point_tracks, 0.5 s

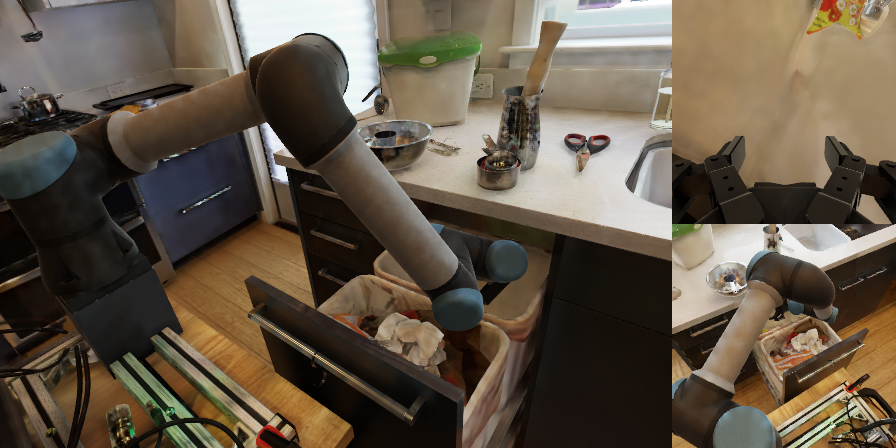R 290 105 984, -6 13 99, -73 67 -13, 70. Camera 382, -13 -85 -51
0: (470.0, 264.0, 0.865)
1: (463.2, 253.3, 0.990)
2: (438.6, 277.8, 0.978)

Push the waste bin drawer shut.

0: (488.6, 247.9, 0.638)
1: (494.2, 257.3, 0.751)
2: (455.2, 281.0, 0.743)
